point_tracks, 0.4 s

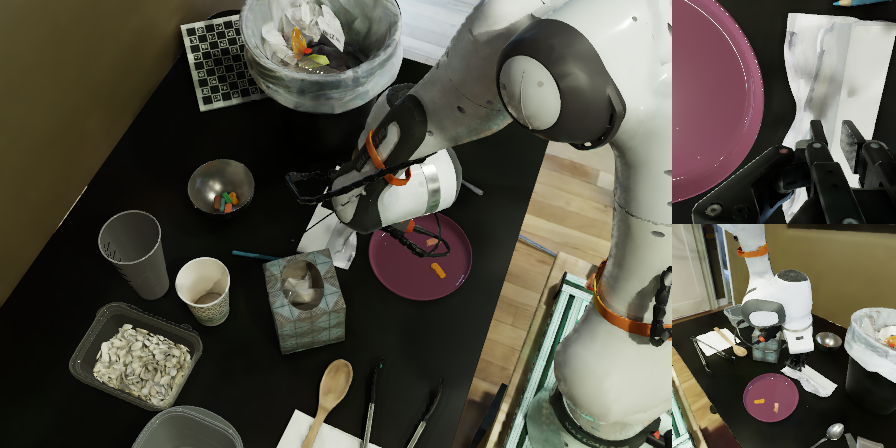R 31 -24 1296, -21 42 89, -93 -37 -4, 19. Camera 1164, 0 -52 -85
0: (370.1, 179.0, 1.190)
1: (363.6, 214.8, 1.297)
2: (343.3, 206.6, 1.296)

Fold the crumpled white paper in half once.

0: (373.6, 177.1, 1.177)
1: (372.1, 216.0, 1.284)
2: (340.8, 203.4, 1.281)
